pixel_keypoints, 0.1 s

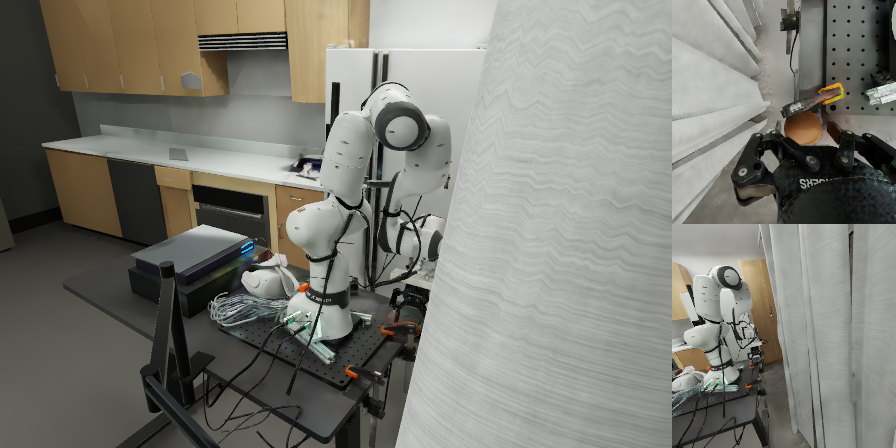R 225 315 1242, -19 98 7, -85 -21 48, 81. Camera 750, 0 -93 -37

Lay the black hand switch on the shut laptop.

R581596501587660502560645499
